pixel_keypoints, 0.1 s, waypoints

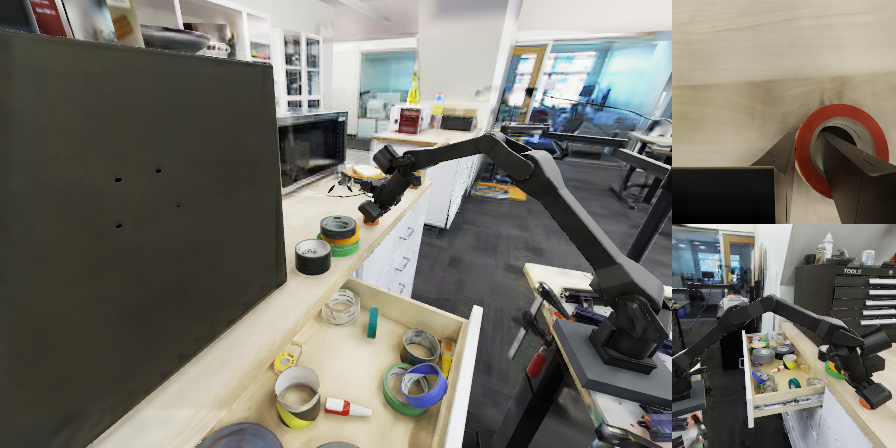R 102 -15 861, -47 62 63, 55 -35 76, 12. Camera 383, 2 -90 -44

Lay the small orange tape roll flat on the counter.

R555455503531496508533493497
